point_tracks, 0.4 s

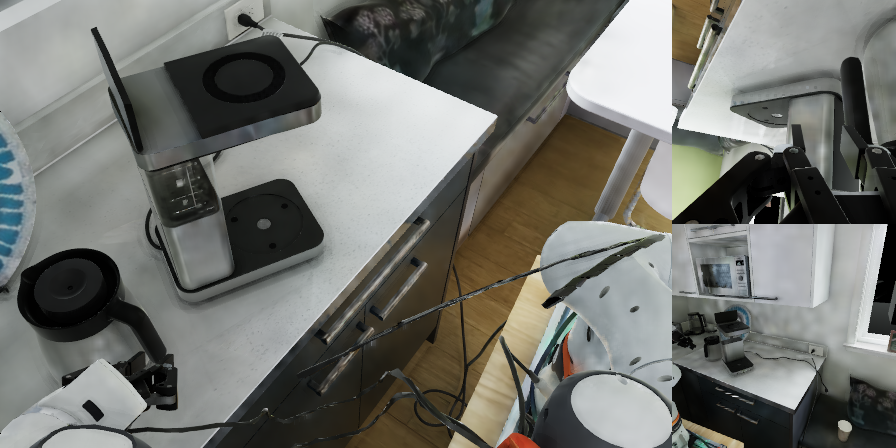R -226 172 784, 17 -17 97, -99 -5 17, 33. Camera 1057, 0 -65 -76
0: (101.4, 408.2, 0.668)
1: (173.1, 365.7, 0.780)
2: (133.0, 362.1, 0.789)

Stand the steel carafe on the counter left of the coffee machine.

0: (101.4, 405.6, 0.669)
1: (171.4, 361.7, 0.781)
2: (131.4, 359.1, 0.789)
